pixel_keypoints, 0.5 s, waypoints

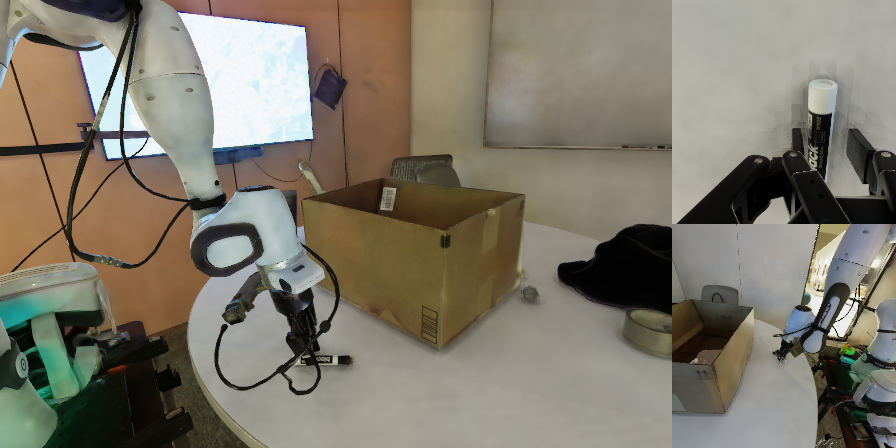R -48 257 655, 26 93 27, 9 -30 95, 37. Camera 462, -6 -95 -30

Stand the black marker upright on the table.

R471613497479705504482679495
